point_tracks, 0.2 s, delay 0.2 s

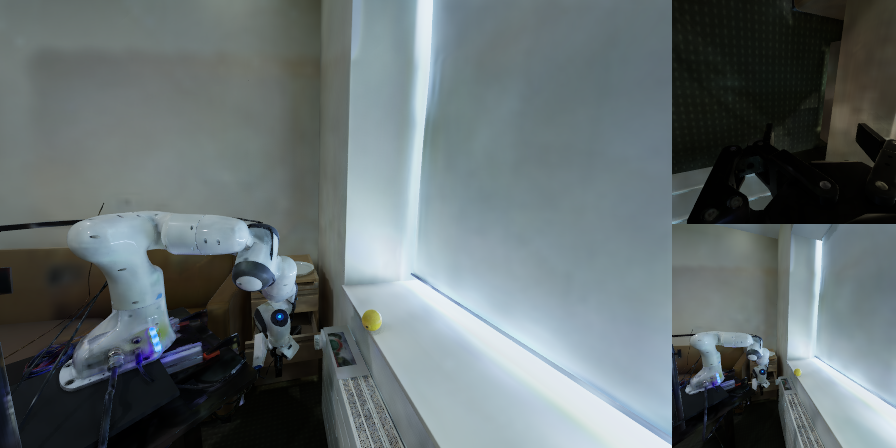R -268 653 997, -15 86 49, -24 -51 82, 89. Camera 835, 0 -99 -13
0: (278.5, 350.2, 0.938)
1: (278.3, 377.9, 0.952)
2: (277.8, 353.1, 1.042)

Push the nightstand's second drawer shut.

0: (280.8, 347.3, 0.976)
1: (281.5, 374.5, 0.987)
2: (281.3, 351.0, 1.079)
